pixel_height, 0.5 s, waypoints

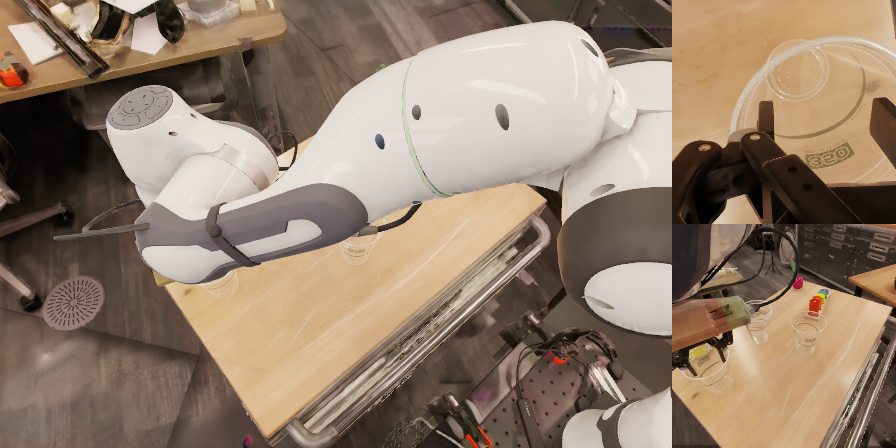R -204 668 347, -1 100 0, -92 -1 -39, 56. Camera 768, 0 84 54, 100 0 0

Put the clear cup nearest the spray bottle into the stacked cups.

R215202226500499499500
